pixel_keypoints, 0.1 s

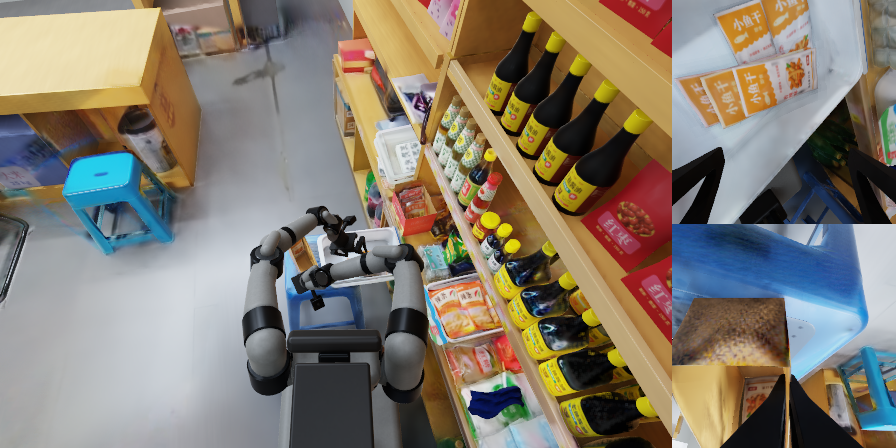R -119 212 1354, -20 13 97, -89 39 -24, 2. L 73 110 1325, 56 56 61, 77 -10 -63, 87. Camera 1306, -2 -56 -83

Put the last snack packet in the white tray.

R473584500471582499467584501 L500515492531540490505542495
